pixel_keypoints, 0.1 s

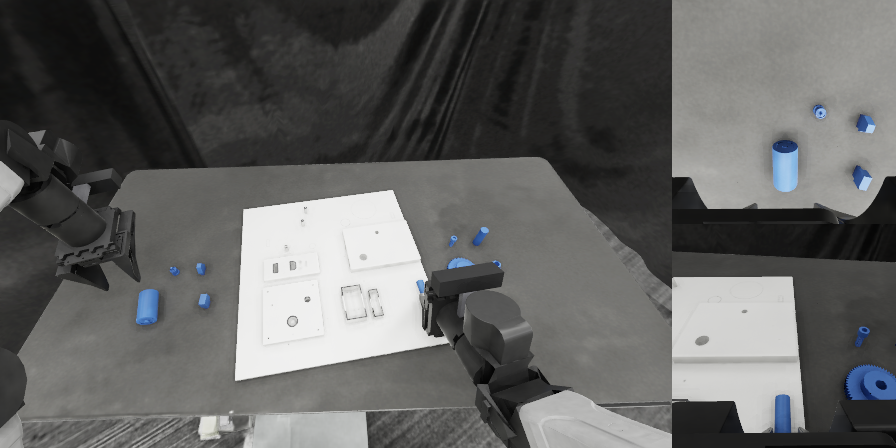R 178 145 547, -13 -43 89, 99 -14 8, 21. L -371 97 487, 1 58 81, 95 -26 17, 49. Camera 544, -2 -61 -79

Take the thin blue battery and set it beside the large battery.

R624689500586613501597610498 L230530500309575501262594499
